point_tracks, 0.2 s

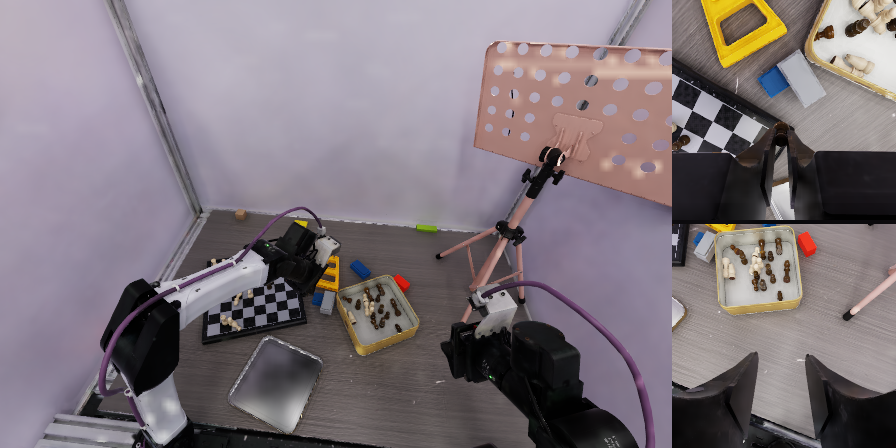R 227 223 578, -23 -22 95, 97 -16 20, 45. L -67 172 825, 38 31 87, 71 50 -49, 11. Camera 828, 3 -71 -71
0: (504.3, 388.8, 0.465)
1: (441.1, 346.6, 0.572)
2: (471.6, 338.4, 0.585)
10: (288.0, 281.2, 0.721)
11: (314.9, 291.5, 0.817)
12: (307.1, 284.4, 0.833)

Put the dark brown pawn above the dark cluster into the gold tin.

0: (504.4, 388.9, 0.465)
1: (441.0, 346.8, 0.572)
2: (471.8, 338.6, 0.585)
10: (299.9, 282.5, 0.714)
11: (324.8, 293.0, 0.811)
12: (319.9, 288.1, 0.821)
